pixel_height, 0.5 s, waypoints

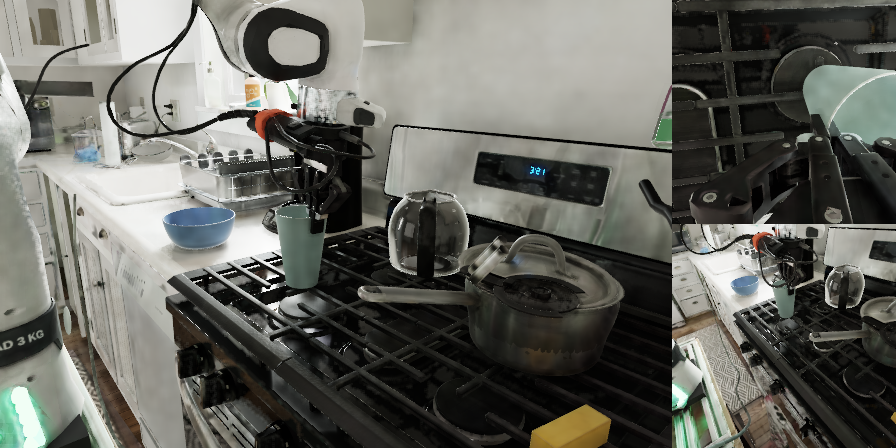R -33 224 751, -10 99 9, -60 -14 79, 4. Camera 379, 0 28 96, 100 0 0

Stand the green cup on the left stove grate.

R320229148500498497496
